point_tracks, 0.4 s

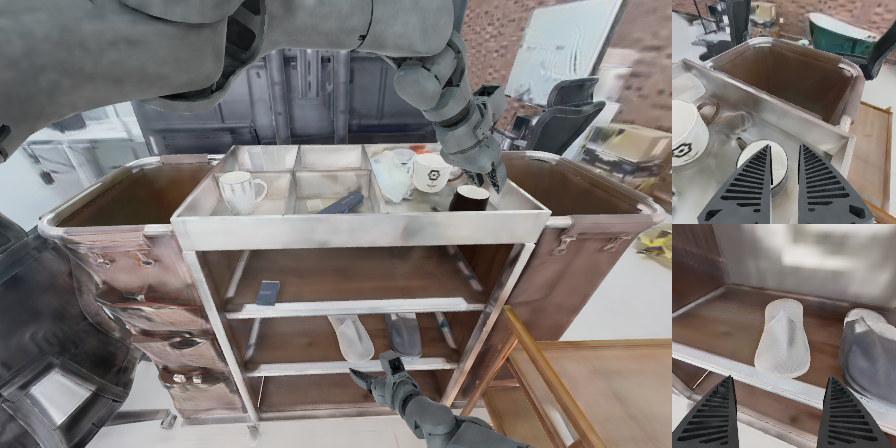R 107 437 843, -28 10 95, 93 -20 29, 118. L 342 -88 605, 63 39 67, 55 40 -74, 36. Base. Camera 744, 0 -83 -56
0: (388.1, 381.9, 0.729)
1: (349.9, 372.5, 0.823)
2: (389.7, 356.8, 0.864)
10: (473.9, 154.0, 0.524)
11: (501.7, 188.1, 0.584)
12: (477.4, 180.8, 0.625)
base: (0.000, 0.000, 0.000)

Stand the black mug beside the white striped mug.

0: (388.1, 382.0, 0.729)
1: (349.6, 372.7, 0.823)
2: (389.9, 356.7, 0.864)
10: (476.3, 156.3, 0.523)
11: (504.6, 190.4, 0.582)
12: (479.5, 182.8, 0.625)
